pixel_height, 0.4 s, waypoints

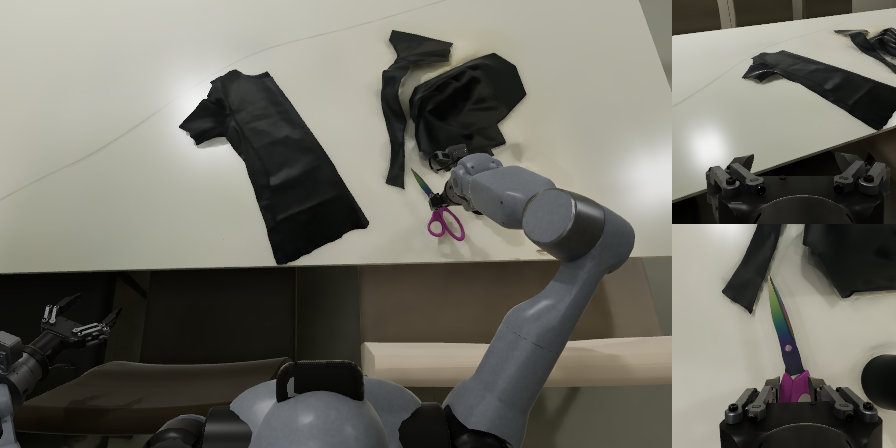R 255 1212 601, -7 96 26, 96 0 27, 32. L -480 1030 299, 30 57 76, 94 -3 -34, 90. Camera 1259, -1 91 41, 100 1 0

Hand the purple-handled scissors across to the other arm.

R438205051500500501468
